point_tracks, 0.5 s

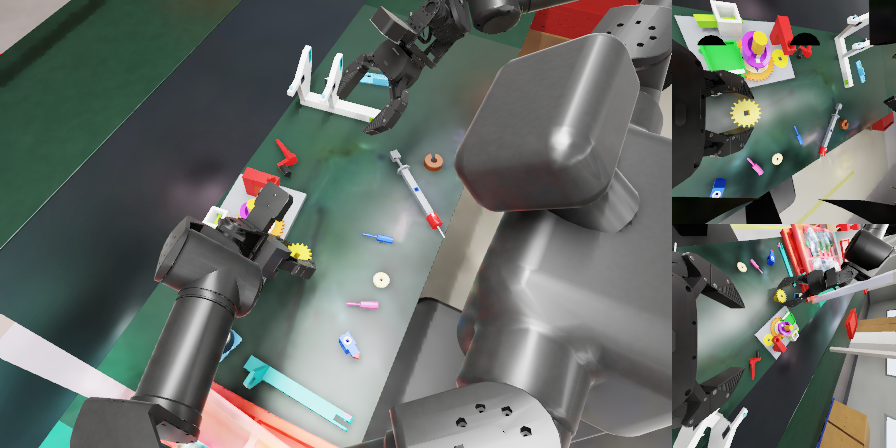R 25 -210 946, -63 64 44, -45 -76 47, 108. L -77 65 916, 32 13 94, 76 55 -34, 57. Camera 886, 0 -52 -85
0: (388.2, 74.4, 0.893)
1: (363.1, 141.9, 0.916)
2: (334.1, 100.6, 0.976)
10: (269.0, 252.7, 0.803)
11: (311.5, 268.7, 0.903)
12: (282.6, 246.1, 0.929)

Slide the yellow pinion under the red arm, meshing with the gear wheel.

0: (388.2, 74.3, 0.893)
1: (363.2, 141.8, 0.916)
2: (334.1, 100.4, 0.976)
10: (271.5, 252.9, 0.789)
11: (303.7, 261.2, 0.899)
12: (290.6, 248.2, 0.909)
